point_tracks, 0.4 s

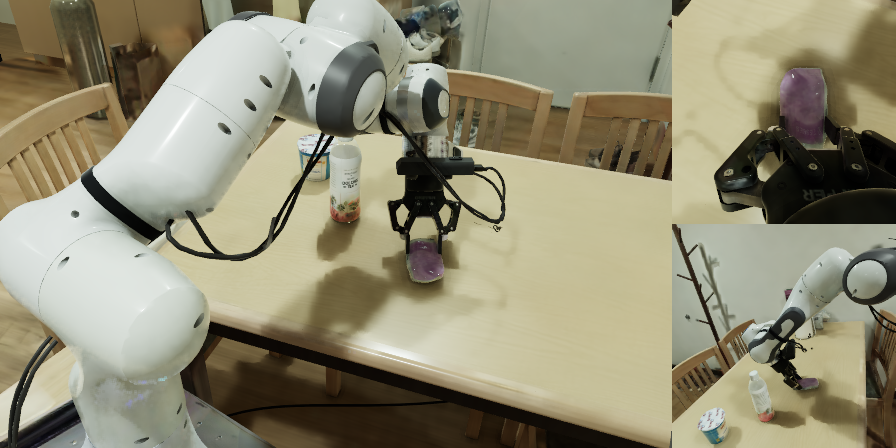R 169 49 1154, 0 100 10, -100 0 1, 56. Camera 732, 0 -81 -58
0: (424.2, 187.2, 1.143)
1: (442.9, 249.3, 1.154)
2: (403.4, 249.1, 1.155)

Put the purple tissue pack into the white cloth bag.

0: (410.0, 152.7, 1.096)
1: (418.6, 217.4, 1.112)
2: (398.9, 217.4, 1.111)
